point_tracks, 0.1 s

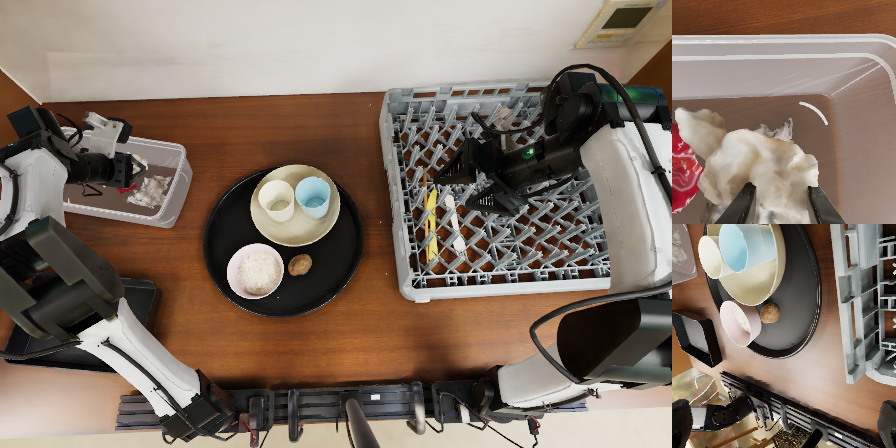R 197 -54 589, -65 25 71, 74 39 54, 91. L -431 -119 778, 20 -14 97, 97 17 -18, 24. Camera 794, 0 -37 -93
0: (533.9, 163.9, 0.503)
1: (436.9, 175.2, 0.559)
2: (475.1, 205.3, 0.619)
10: (87.6, 167.9, 0.662)
11: (144.8, 170.2, 0.775)
12: (127.2, 167.3, 0.782)

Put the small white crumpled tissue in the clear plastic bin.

0: (534.0, 163.9, 0.503)
1: (436.8, 175.1, 0.559)
2: (475.3, 205.4, 0.619)
10: (99.6, 178.7, 0.694)
11: (153.4, 180.3, 0.806)
12: (137.1, 177.7, 0.814)
